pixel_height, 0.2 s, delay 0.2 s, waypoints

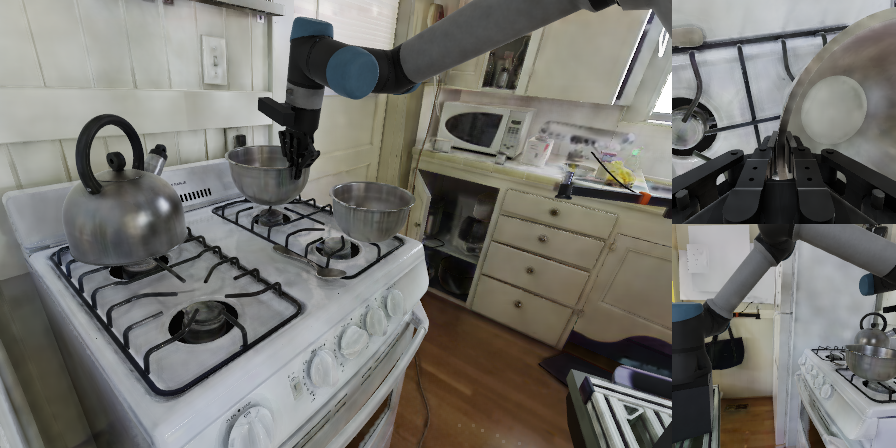R -82 210 741, -12 98 18, -66 -22 72, 7. Camera 340, 3 41 91, 100 -6 0

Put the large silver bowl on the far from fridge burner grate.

R294173126500500500493
